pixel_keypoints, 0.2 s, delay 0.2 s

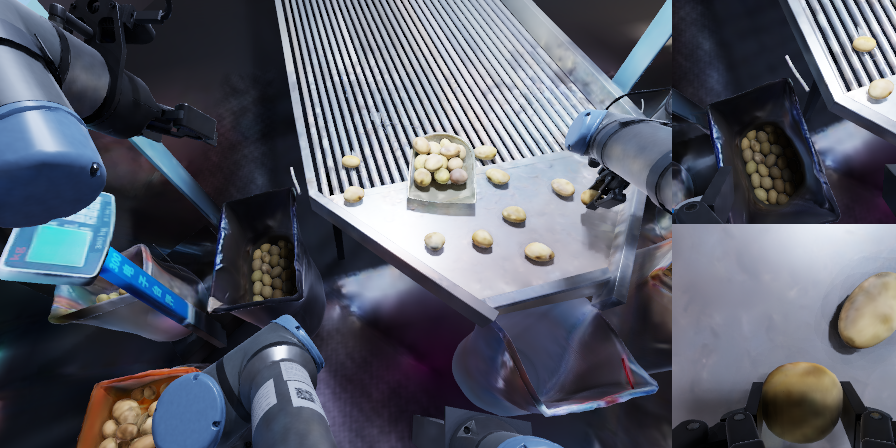R 640 -65 774, 7 49 87, 39 -82 42, 47. L -229 -132 480, 16 3 99, 98 10 -16, 87. Camera 755, -7 -49 -87

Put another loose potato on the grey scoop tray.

R752374543723429548722417527 L289325500386375499321369501
